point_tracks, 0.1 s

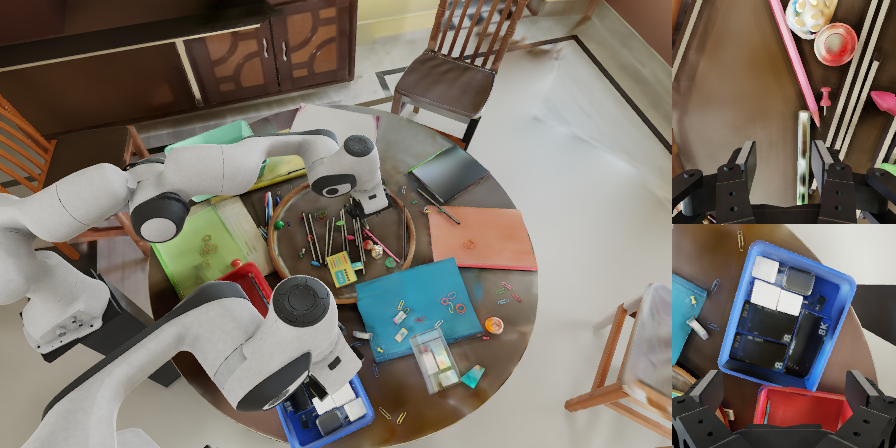R -42 260 782, 0 51 86, -73 59 -36, 85. L 99 -29 1248, 14 46 88, -93 37 -5, 40. Camera 1122, 0 -51 -86
0: (310.2, 345.8, 0.679)
1: (333.8, 343.5, 0.801)
2: (291.9, 383.0, 0.764)
10: (365.9, 193.0, 1.143)
11: (359.8, 217.9, 1.247)
12: (378.3, 210.5, 1.250)

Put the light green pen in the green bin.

10: (365.9, 193.0, 1.143)
11: (360.2, 217.7, 1.247)
12: (377.9, 210.6, 1.250)
